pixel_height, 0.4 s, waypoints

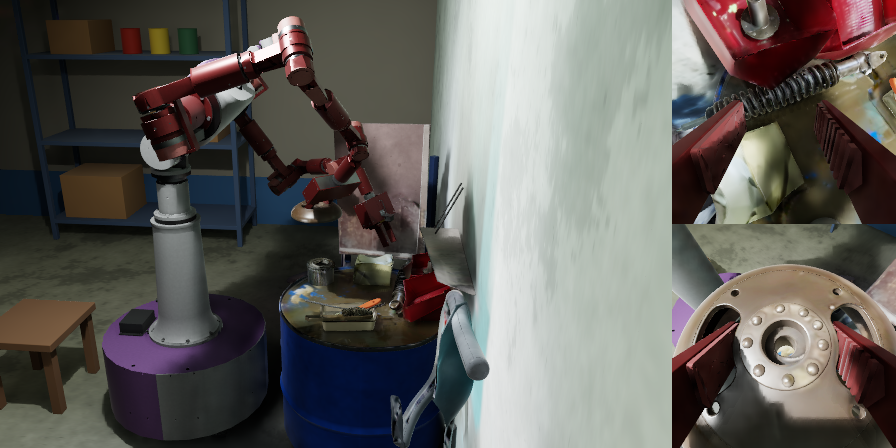R -61 588 1774, -43 71 56, 80 1 60, 57. L 181 748 1883, 41 87 -27, -54 -1 -84, 45. Camera 923, 0 34 94, 100 0 0

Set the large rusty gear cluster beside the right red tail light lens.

R317206335500500500459 L344245134500539503501
